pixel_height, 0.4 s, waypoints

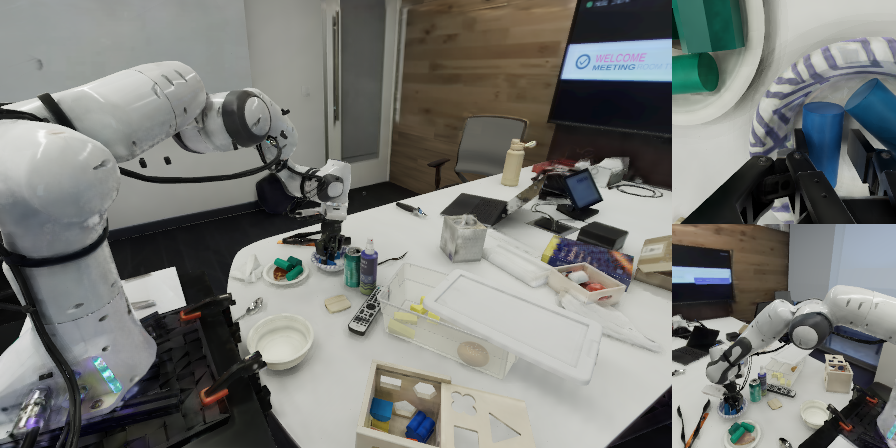R -32 606 959, -13 98 -17, 62 21 75, 35. Camera 628, 0 43 90, 100 1 0

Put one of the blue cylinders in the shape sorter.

R328261023501501500499
